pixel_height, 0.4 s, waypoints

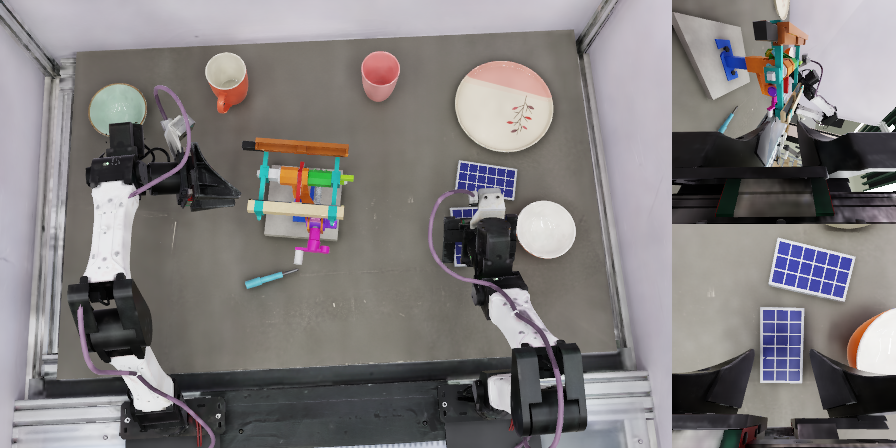R 271 1415 349, -2 71 70, 100 -1 4, 86. L -193 1228 383, 93 33 15, 33 -94 3, 41. Camera 1441, 0 97 26, 100 0 0

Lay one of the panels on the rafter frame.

R472237027501500501501 L230194214500500500499
